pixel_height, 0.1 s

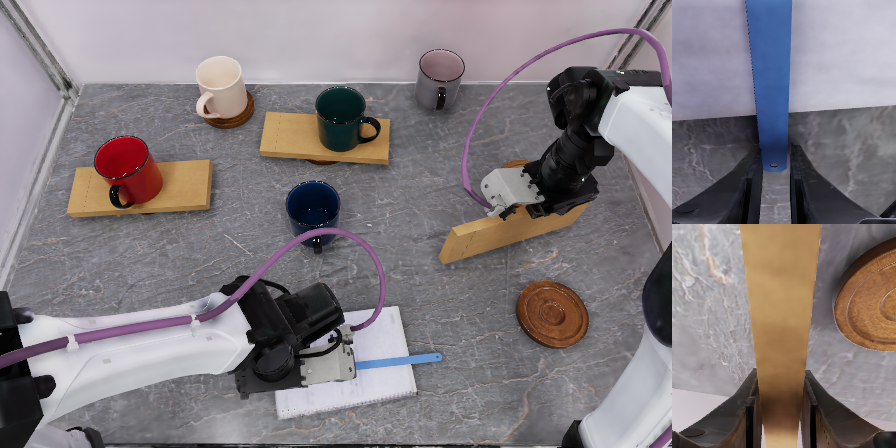R 343 619 380, 1 100 -1, -31 1 95, 16. L -122 703 137, -1 100 0, 10 0 -99, 11. Camera 718, 0 87 49, 100 1 0

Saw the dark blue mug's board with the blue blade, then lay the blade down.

R553211084501500498484 L252378023499500502489
